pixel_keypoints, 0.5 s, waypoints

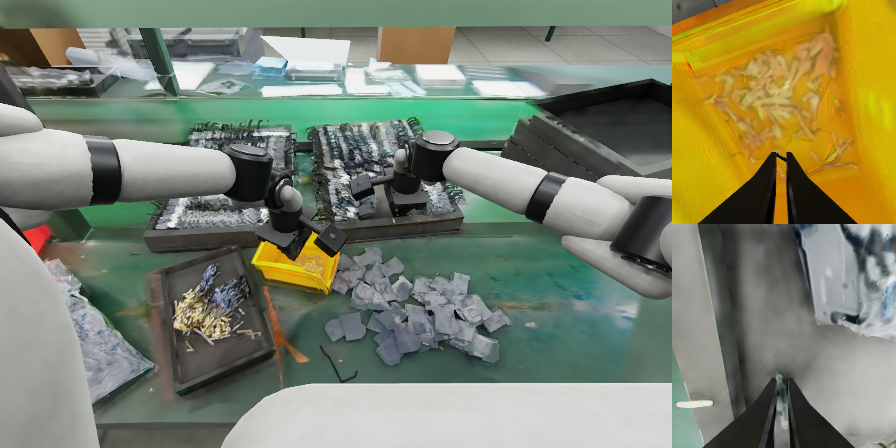R 135 -22 724, -2 62 78, -12 -78 62, 7. L -83 58 637, 0 70 72, -50 62 -60, 6. Base. Camera 535, 0 -70 -72

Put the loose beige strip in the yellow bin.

R572423501564494496560474506 L450477500450556492463534506 B500500499
